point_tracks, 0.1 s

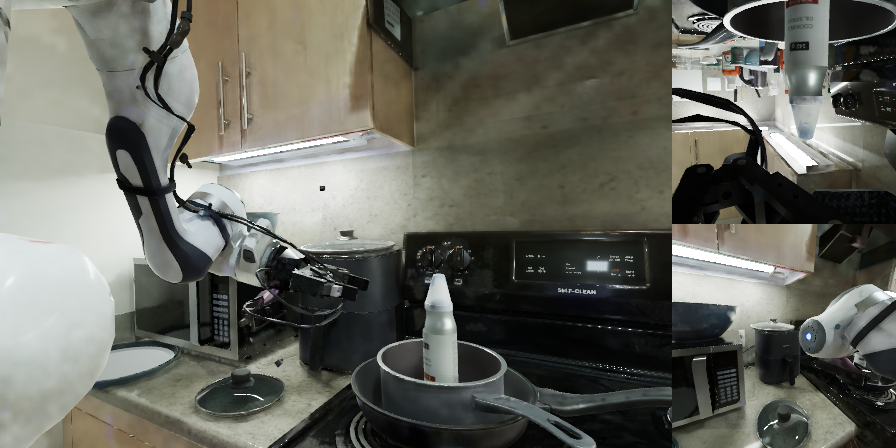R 46 110 610, 94 22 -27, 27 0 96, 87. Camera 318, -3 -100 0
0: (297.6, 272.0, 0.642)
1: (356.5, 296.2, 0.559)
2: (369.6, 285.0, 0.662)

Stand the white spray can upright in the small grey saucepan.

done
